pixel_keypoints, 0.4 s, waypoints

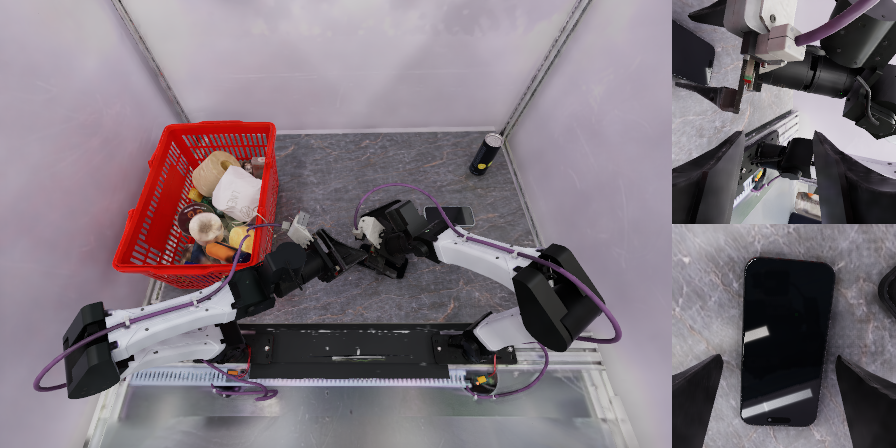R 128 93 869, -51 23 83, 30 -86 42, 83. L 43 74 700, 74 -38 55, 37 -45 -81, 48. Camera 851, -3 -49 -87

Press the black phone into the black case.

R575538496539571498548521495 L478587500524541504514555496
